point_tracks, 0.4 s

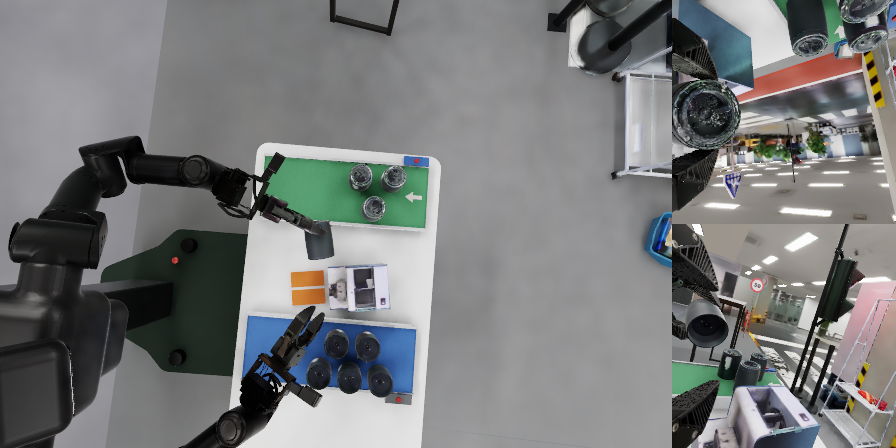R -33 196 1000, 58 -79 19, 18 35 92, 94. L -28 23 1031, 88 44 17, 14 10 -99, 69. Camera 1283, -1 -8 -100
0: (293.8, 344.4, 0.977)
1: (317.5, 299.1, 0.947)
2: (327.5, 307.0, 1.052)
10: (282.6, 212.2, 1.010)
11: (327.1, 235.3, 0.987)
12: (323.3, 230.9, 1.075)

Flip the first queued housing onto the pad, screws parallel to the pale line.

0: (295.5, 333.4, 0.981)
1: (318.2, 290.0, 0.940)
2: (327.8, 293.8, 1.048)
10: (278.7, 222.9, 1.014)
11: (322.6, 242.2, 0.995)
12: (320.8, 244.8, 1.043)
